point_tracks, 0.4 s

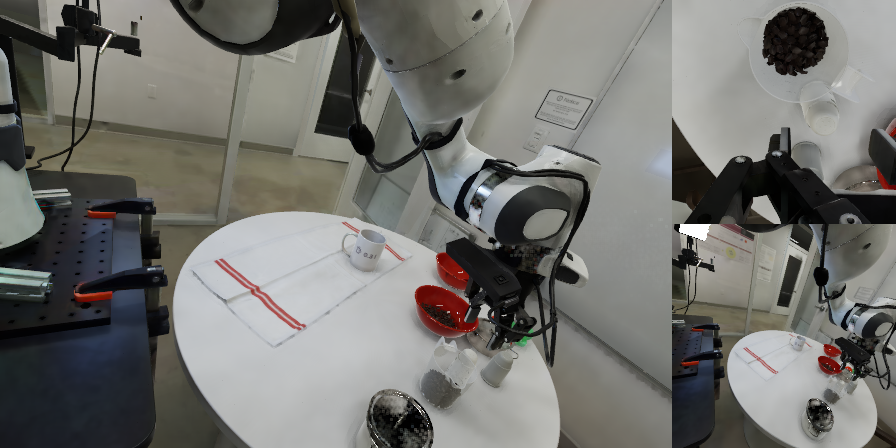R 268 199 611, -17 86 47, -28 -50 82, 61. Camera 494, 28 -86 -42
0: (508.2, 281.1, 0.554)
1: (496.1, 349.7, 0.578)
2: (468.1, 316.1, 0.643)

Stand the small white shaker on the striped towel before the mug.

0: (507.7, 284.5, 0.557)
1: (495.3, 352.9, 0.580)
2: (467.9, 319.3, 0.646)
